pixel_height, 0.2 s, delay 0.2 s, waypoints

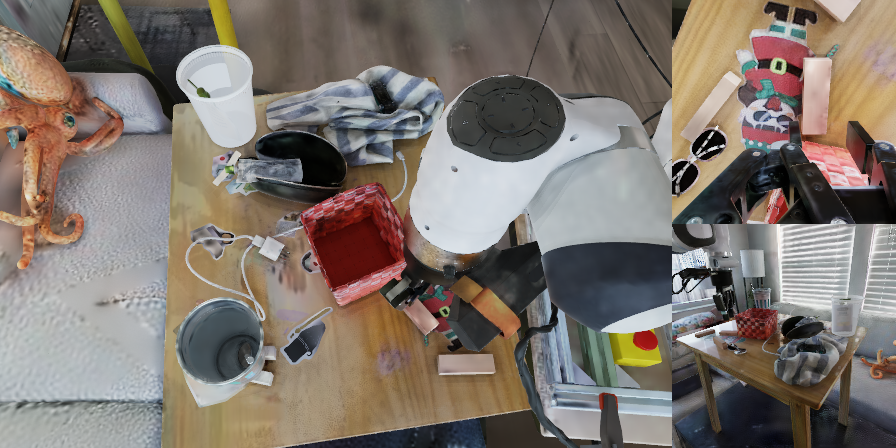R 109 569 194, 0 100 0, -79 0 -62, 40. Camera 649, 0 89 45, 100 0 0

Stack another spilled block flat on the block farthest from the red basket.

R417289077500499500501
